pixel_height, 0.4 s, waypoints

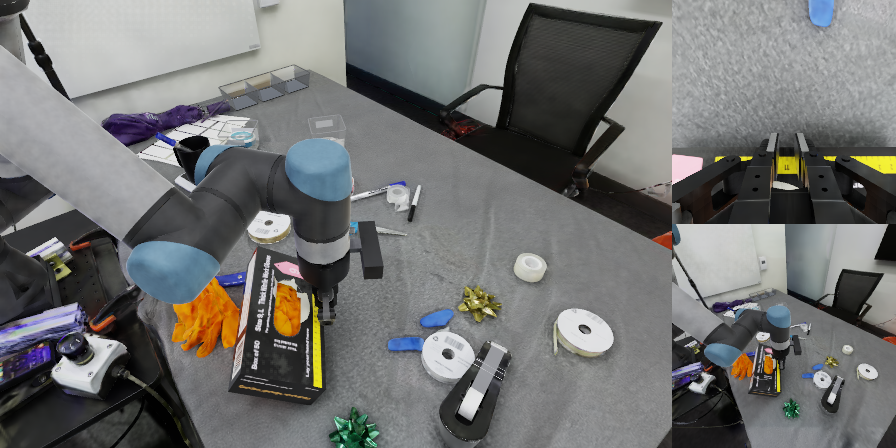R -44 531 375, -4 100 -1, 6 0 -100, 15. Camera 601, -3 67 74, 100 5 0

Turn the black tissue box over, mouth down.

R327313063501500501499
